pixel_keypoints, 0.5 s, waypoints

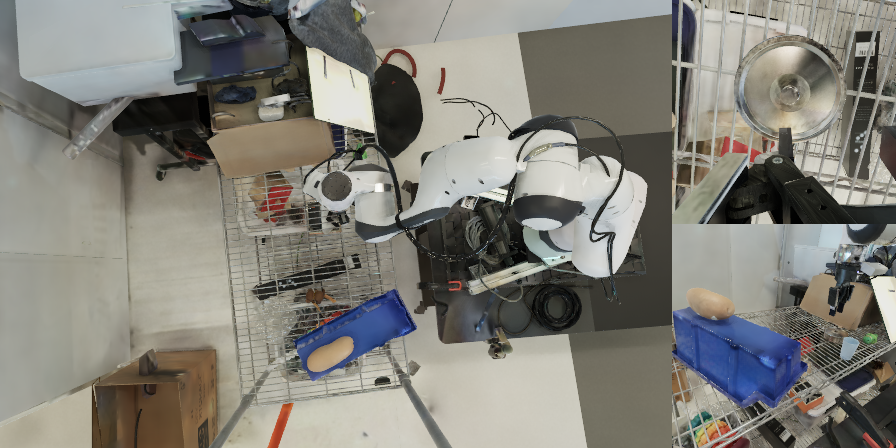R 5 -61 1417, 1 7 100, 30 95 -7, 57. Camera 1524, 0 -9 -100

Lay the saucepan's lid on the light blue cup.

R501446509497436508506476507
